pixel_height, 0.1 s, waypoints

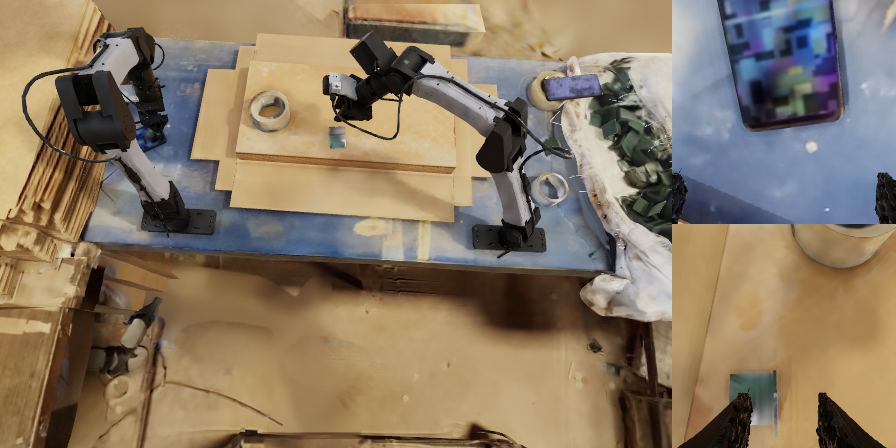R 19 843 549, -61 79 0, -3 -2 100, 34. L -499 938 596, -21 97 -13, -33 5 94, 93. Camera 996, 1 96 29, 100 -1 0

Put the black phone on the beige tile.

R337118147498494499500 L146121046495481506499
